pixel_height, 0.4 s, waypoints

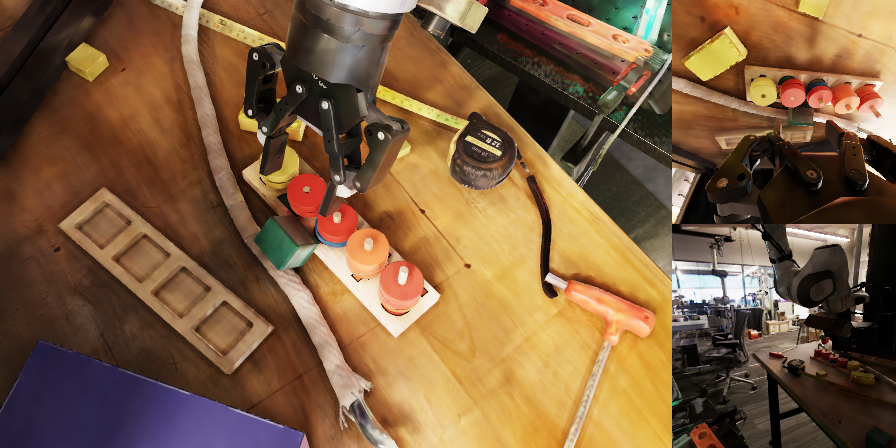R -26 463 272, -23 89 -38, 75 -8 -65, 58. Camera 537, 1 89 45, 100 -1 0

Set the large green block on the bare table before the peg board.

R295219052512514498500
